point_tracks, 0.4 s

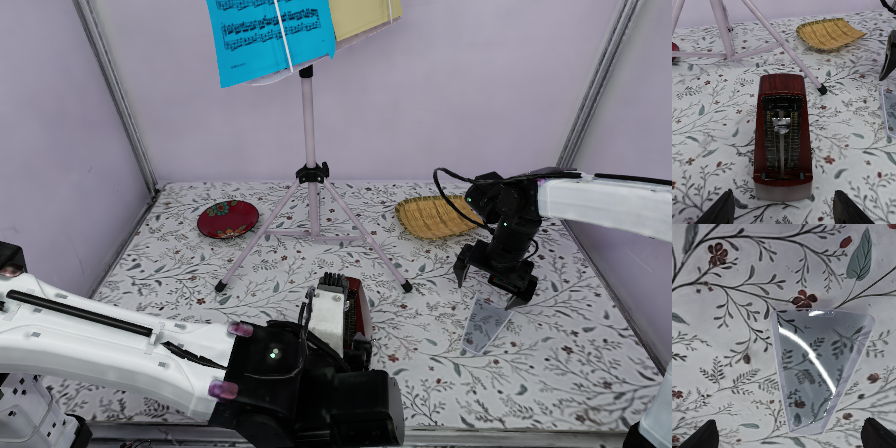R 278 130 728, -5 74 67, 83 40 -38, 83. L -1 156 538, 21 -19 96, 97 13 -19, 59. Camera 653, -1 -76 -65
0: (506.8, 248.9, 0.648)
1: (458.4, 280.9, 0.748)
2: (512.3, 306.8, 0.709)
10: (311.7, 388.2, 0.422)
11: (363.3, 342.2, 0.530)
12: (307.4, 331.7, 0.545)

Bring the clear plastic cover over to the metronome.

0: (507.8, 255.7, 0.650)
1: (464.0, 290.2, 0.750)
2: (519.7, 315.5, 0.702)
10: (311.7, 388.2, 0.422)
11: (363.7, 342.3, 0.530)
12: (307.1, 331.6, 0.545)
